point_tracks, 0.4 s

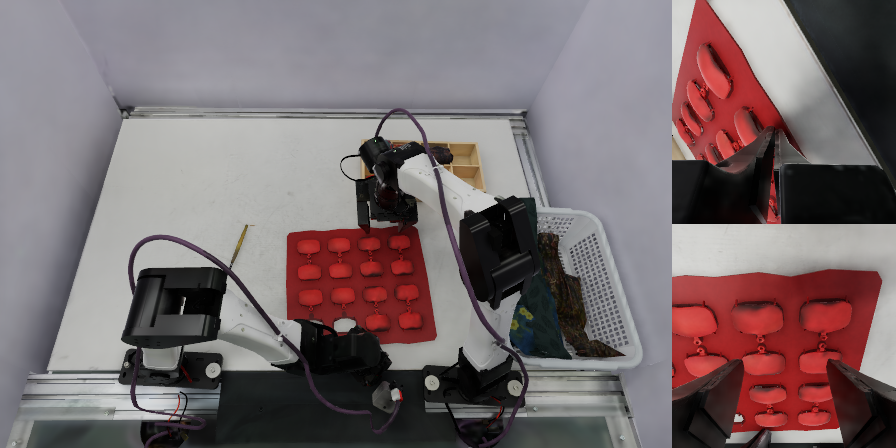R 108 5 996, 0 31 95, 100 -4 2, 65. L 80 247 932, 66 17 73, -51 82 26, 0. Camera 944, 1 -51 -86
0: (390.4, 208.2, 0.882)
1: (365.1, 227.2, 0.995)
2: (402.7, 225.6, 0.997)
10: (336.9, 342.8, 0.843)
11: (371.7, 345.0, 0.934)
12: (376.8, 337.9, 0.929)

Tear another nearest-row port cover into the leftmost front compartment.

0: (388.1, 239.0, 0.856)
1: (360.0, 257.8, 0.965)
2: (398.4, 256.9, 0.970)
10: (329.9, 345.0, 0.856)
11: (361.1, 347.9, 0.952)
12: (366.5, 341.1, 0.947)
